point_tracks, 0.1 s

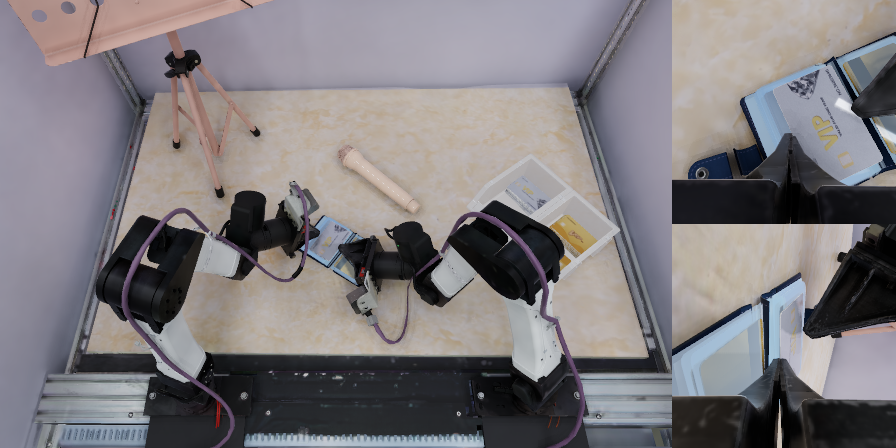R 16 59 1045, -90 2 43, -35 -63 -69, 1. L -47 16 1056, 79 -22 58, 52 73 -44, 0. Camera 962, -3 -48 -87
0: (396.6, 251.5, 0.993)
1: (345.2, 254.0, 1.053)
2: (341.9, 248.2, 1.038)
10: (266.7, 244.8, 0.987)
11: (316.9, 234.9, 1.052)
12: (312.3, 228.1, 1.061)

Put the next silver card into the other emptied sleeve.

0: (393.2, 249.7, 0.994)
1: (342.0, 252.0, 1.054)
2: (338.8, 246.5, 1.040)
10: (265.7, 244.3, 0.984)
11: (315.9, 234.7, 1.050)
12: (311.3, 227.9, 1.058)
